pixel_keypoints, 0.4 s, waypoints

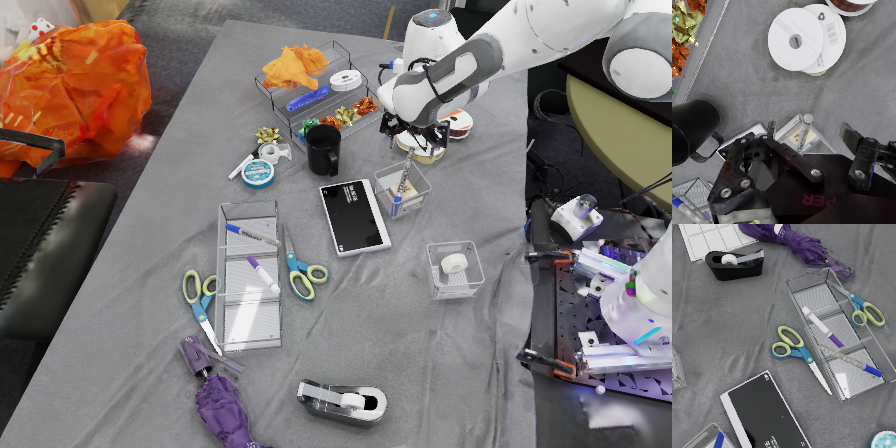R 172 -166 1230, 1 57 82, 94 27 -20, 88. Camera 1019, 0 -57 -82

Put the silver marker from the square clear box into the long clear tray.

R580336505561389501588399508
